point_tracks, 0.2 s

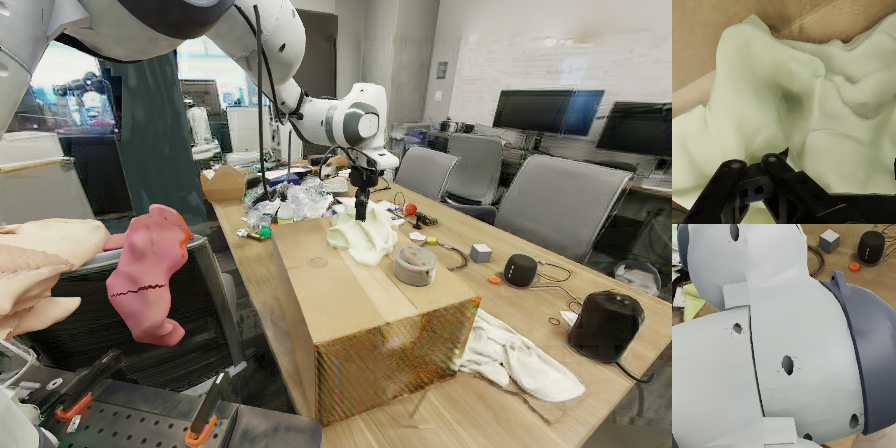R 72 2 770, -2 90 44, 15 -43 89, 67. Camera 643, 1 -89 -45
0: (364.6, 183.4, 0.717)
1: (360.7, 232.0, 0.731)
2: (362.9, 218.3, 0.808)

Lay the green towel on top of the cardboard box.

0: (362.8, 183.8, 0.715)
1: (359.8, 228.9, 0.748)
2: (361.2, 221.5, 0.789)
